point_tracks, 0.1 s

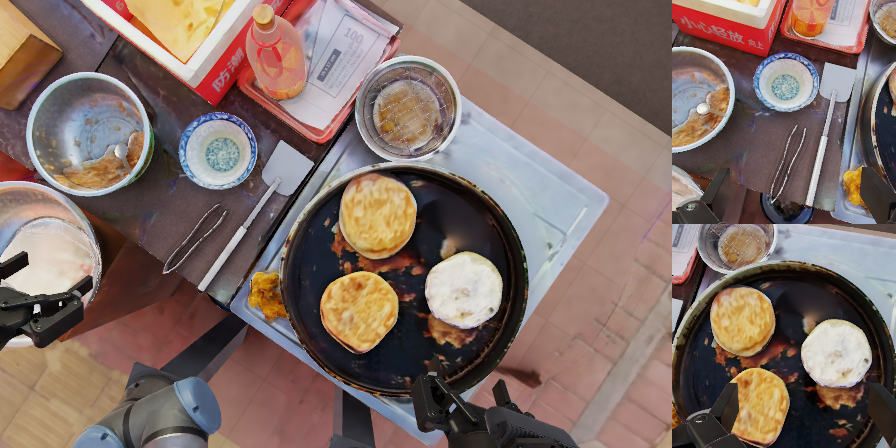R 173 197 534, 12 -43 89, 94 35 4, 88. L -369 60 534, 19 -44 88, 94 33 -4, 88. Camera 953, -2 0 -100
0: (484.5, 457.5, 0.426)
1: (428.1, 358.4, 0.532)
2: (502.4, 385.2, 0.536)
10: (-29.7, 329.3, 0.429)
11: (96.6, 282.5, 0.532)
12: (22.8, 255.2, 0.536)

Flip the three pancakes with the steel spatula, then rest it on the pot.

0: (420.8, 355.3, 0.468)
1: (377.6, 285.8, 0.576)
2: (444.4, 314.2, 0.584)
